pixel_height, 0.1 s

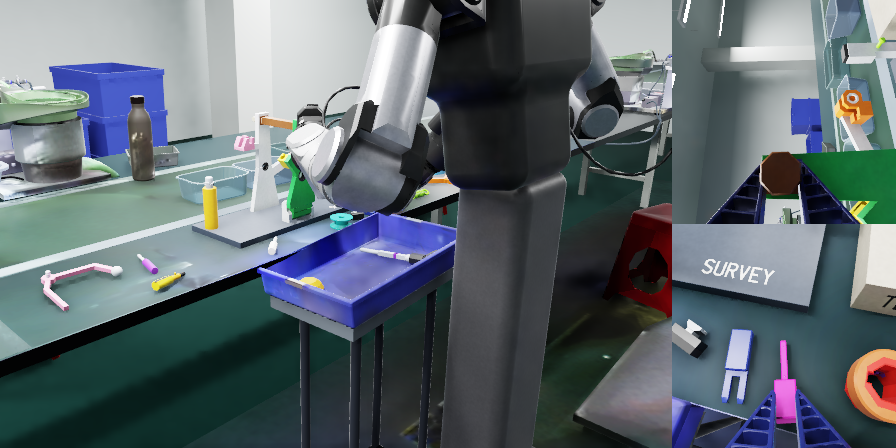R 136 450 1443, -61 73 31, 45 0 89, 16. L -59 249 1340, -5 -1 100, 0 100 1, 24. Camera 473, 0 33 94, 100 -1 0

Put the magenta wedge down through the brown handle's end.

R391203024499500500484 L308128224500500500476
